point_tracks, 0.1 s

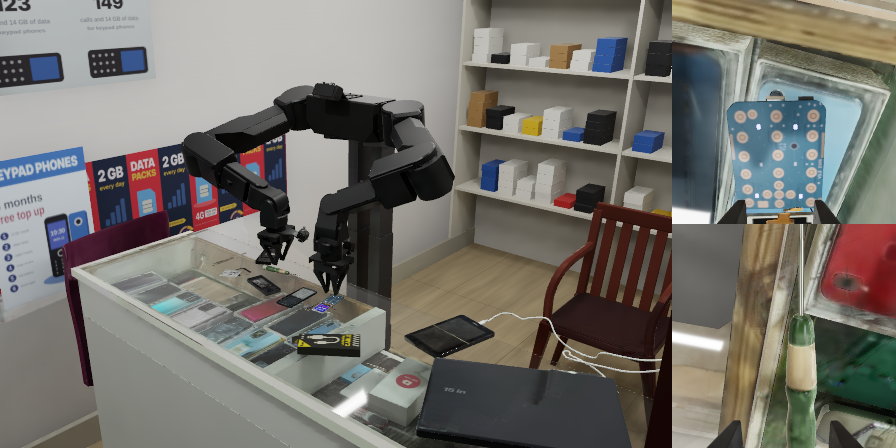R -166 100 1854, 3 93 35, -51 32 -80, 34. L -12 170 1676, 0 94 34, 86 17 -48, 25. Base. Camera 772, 0 -94 -34
0: (275.7, 219.8, 1.812)
1: (283.5, 255.5, 1.876)
2: (272.8, 262.2, 1.833)
10: (331.4, 246.6, 1.635)
11: (339.0, 291.4, 1.665)
12: (324.1, 287.5, 1.687)
base: (0.000, 0.000, 0.000)

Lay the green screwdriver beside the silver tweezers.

0: (275.5, 219.9, 1.812)
1: (283.4, 255.6, 1.876)
2: (272.5, 262.4, 1.832)
10: (331.3, 246.6, 1.635)
11: (339.0, 291.3, 1.665)
12: (324.1, 287.5, 1.687)
